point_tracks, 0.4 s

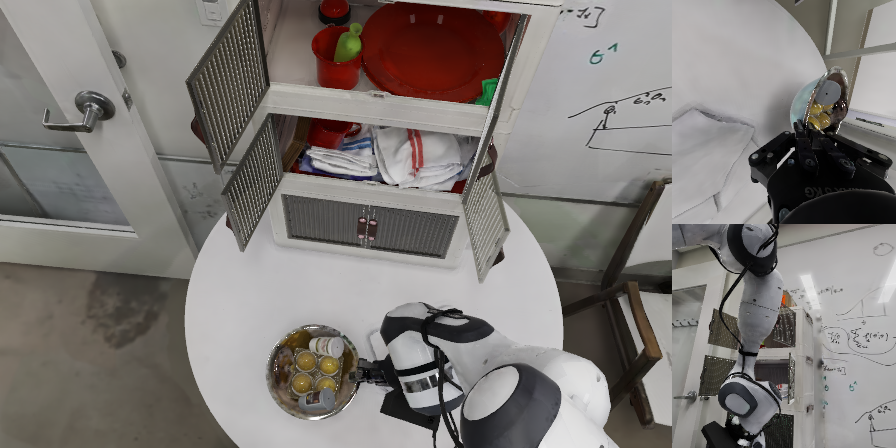R 42 320 1201, -63 30 71, -76 -42 -50, 9. Camera 1315, 0 -50 -87
0: (396.8, 369.9, 1.115)
1: (361.1, 378.9, 1.208)
2: (351.0, 375.0, 1.194)

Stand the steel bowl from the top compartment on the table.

0: (388.8, 368.9, 1.150)
1: (353.0, 377.2, 1.240)
2: (346.0, 375.0, 1.229)
